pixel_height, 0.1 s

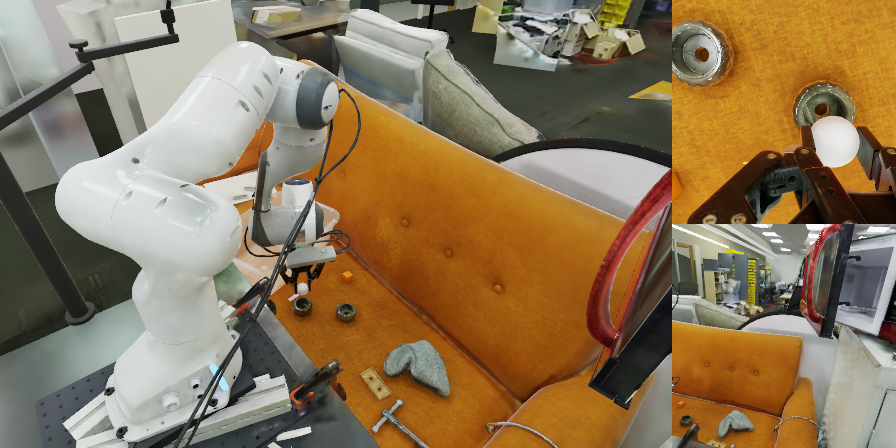R -100 942 864, 0 99 -16, -96 -5 -29, 35. Camera 1030, 0 63 78, 100 0 0

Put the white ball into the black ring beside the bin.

R302287086501501500465
